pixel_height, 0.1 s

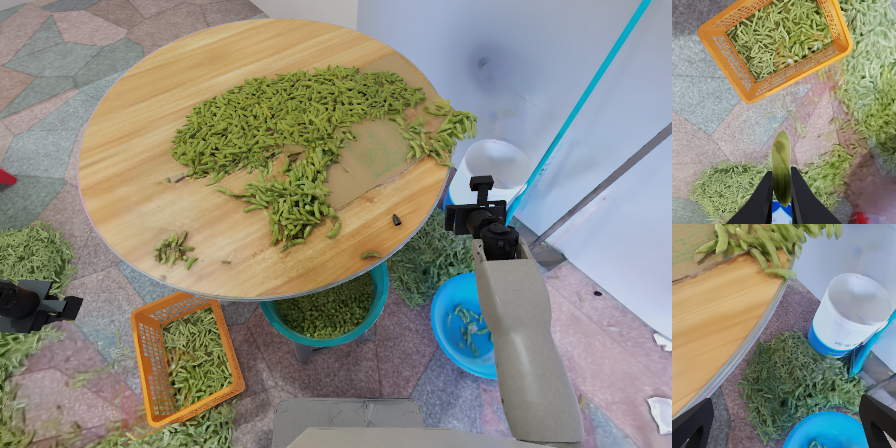R 341 707 440, 8 60 80, 99 -14 0, 89. L -599 739 172, -1 100 0, -4 0 -100, 11. Base. Camera 795, 1 88 48, 100 -1 0

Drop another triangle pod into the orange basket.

R468207088 L057317055500500499524 B500500500
